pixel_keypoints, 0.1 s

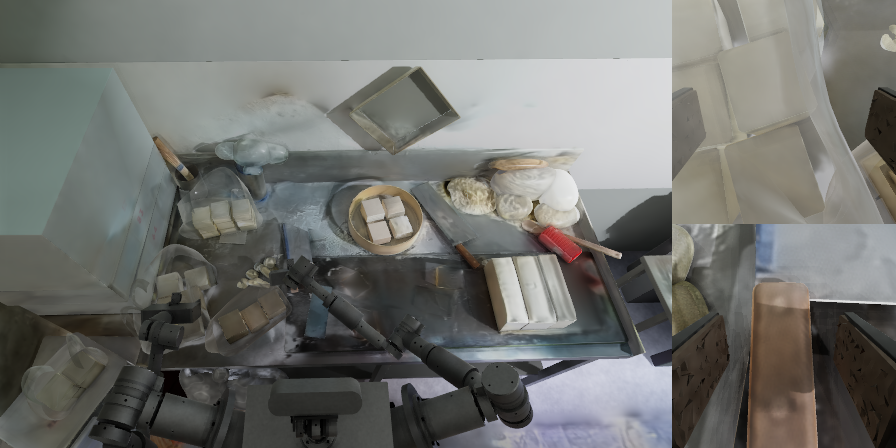R -167 181 1481, -10 0 100, 99 -13 10, 50. L -503 268 1299, -5 -2 100, 100 -3 4, 78. Camera 1400, 1 -52 -85

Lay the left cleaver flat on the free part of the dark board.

R456577500448573500465569500 L337633500365619500336620500
